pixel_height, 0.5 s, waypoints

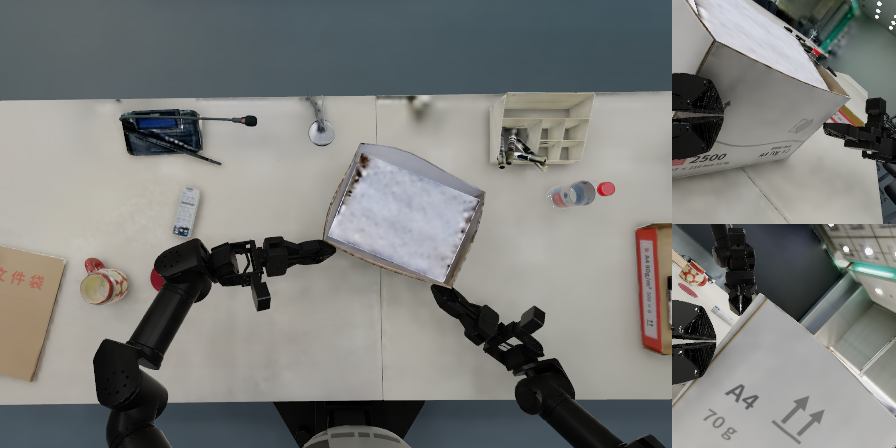R 228 1027 -128, -78 5 62, 46 72 52, 0. L -24 1025 -35, 94 33 10, -17 70 -69, 0. Camera 1172, -1 100 3, 100 1 0

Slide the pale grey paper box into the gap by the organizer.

R441281149501501497500 L332244154501497499500
